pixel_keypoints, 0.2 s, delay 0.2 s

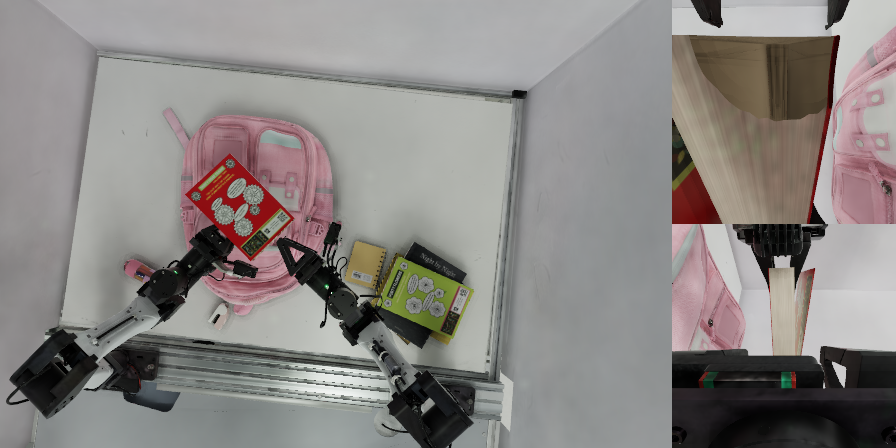R -109 45 966, -73 -69 5, -2 -5 -100, 66. L -217 -5 972, 68 -73 -1, 3 2 100, 19. Camera 1174, -1 -4 -100

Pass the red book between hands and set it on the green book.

R476577497439519494433518502 L362557500401497492399496511
